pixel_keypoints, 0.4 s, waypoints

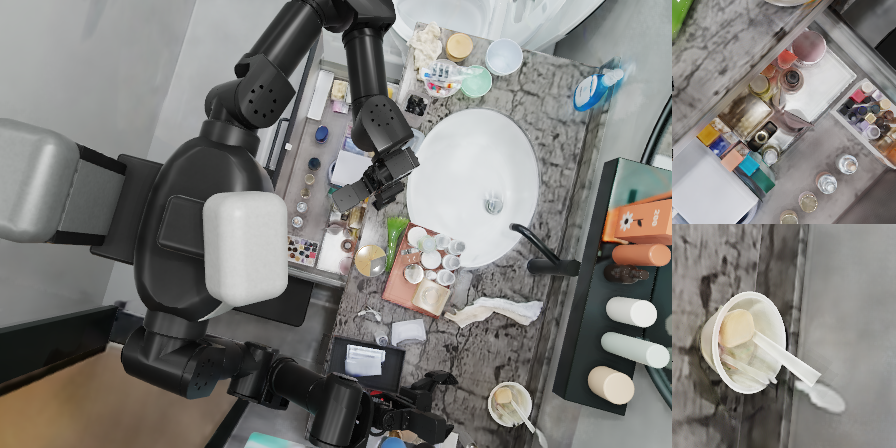R 283 420 1046, 82 16 55, -13 99 -10, 92. L 88 -71 1123, -12 16 98, -49 -87 8, 32. Camera 1630, 0 -7 -100

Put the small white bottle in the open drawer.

L579531453571522460575548459
